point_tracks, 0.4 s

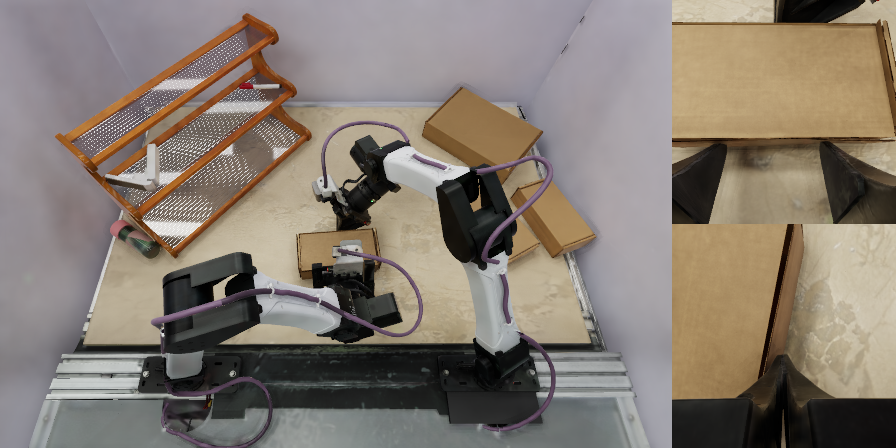R 8 17 934, -68 61 40, -30 -73 61, 0. L 11 113 880, -9 -57 82, 100 -7 5, 76. Camera 861, 1 -48 -88
0: (375.1, 199.8, 0.886)
1: (340.4, 234.3, 0.928)
2: (337.9, 228.1, 0.940)
10: (346.6, 313.8, 0.782)
11: (361.8, 272.1, 0.882)
12: (319.8, 275.4, 0.877)

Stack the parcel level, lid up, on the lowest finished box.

0: (375.9, 200.5, 0.881)
1: (341.3, 235.8, 0.922)
2: (338.7, 229.7, 0.934)
10: (347.1, 313.0, 0.782)
11: (361.9, 270.9, 0.882)
12: (319.8, 274.8, 0.877)
